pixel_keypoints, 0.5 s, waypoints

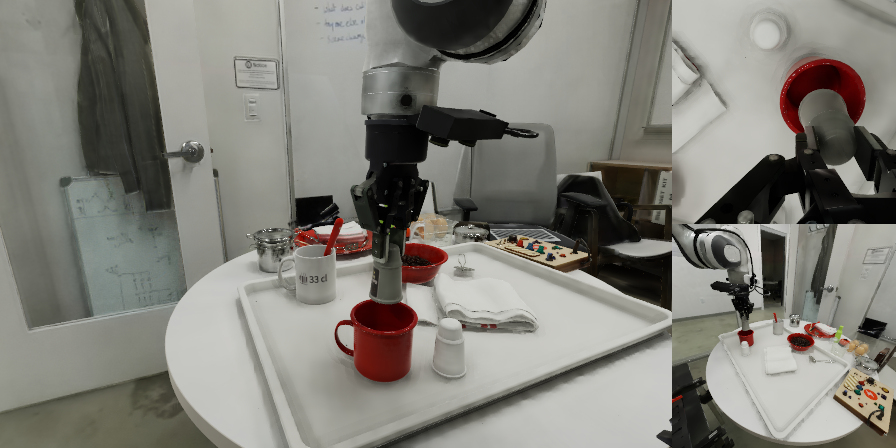R 69 33 452, -2 97 25, -71 16 -68, 28. Camera 327, -2 -97 -26

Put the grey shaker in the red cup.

R554396485557533467547538509
